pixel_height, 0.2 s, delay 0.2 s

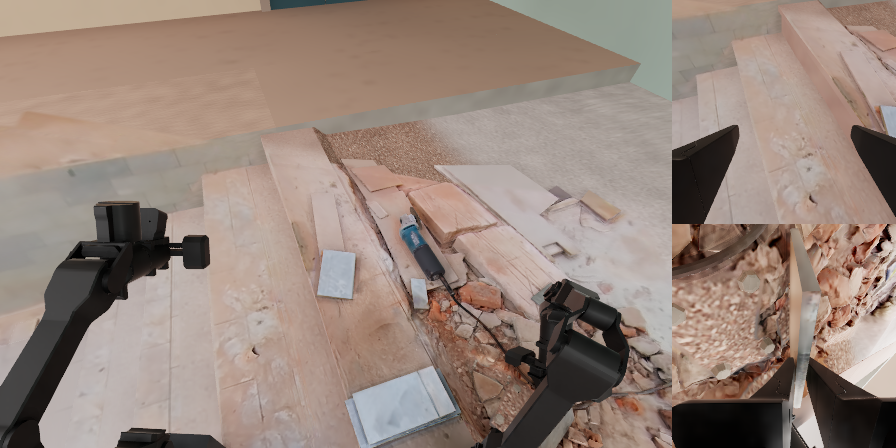R 449 788 211, -2 74 -68, 51 -58 -64, 9. L -337 536 451, 2 62 79, 100 0 -3, 86. Camera 828, -1 73 69, 100 1 0

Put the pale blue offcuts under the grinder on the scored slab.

R560392095513500491491 L177244293500500500500
